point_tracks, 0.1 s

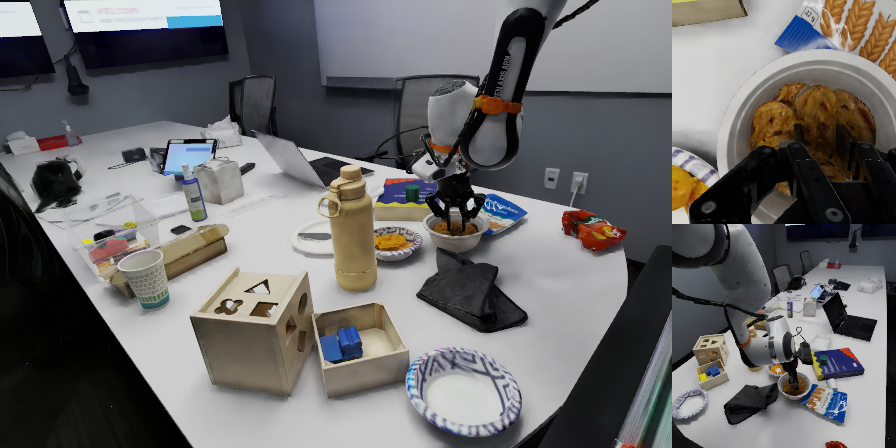R 298 3 941, 23 78 57, 90 5 -43, 32. Camera 484, -10 -90 -43
0: (453.9, 184.3, 0.873)
1: (445.9, 224.8, 0.953)
2: (467.5, 225.9, 0.930)

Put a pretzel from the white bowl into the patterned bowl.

0: (454.6, 181.0, 0.867)
1: (446.4, 222.0, 0.947)
2: (468.5, 223.0, 0.924)
